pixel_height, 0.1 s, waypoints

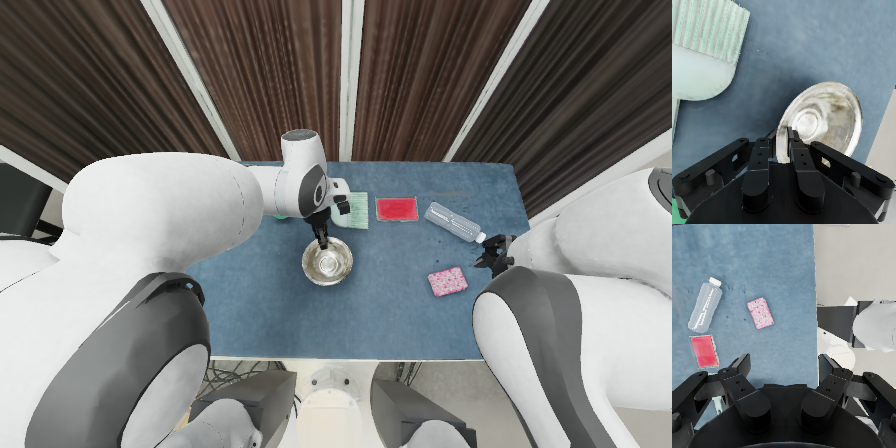R 256 501 82, 0 100 -2, -9 -2 -100, 85. L -40 746 254, 10 92 -37, 22 -38 -90, 8. Camera 800, 0 92 38, 100 1 0

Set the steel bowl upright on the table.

L327244044499498501492
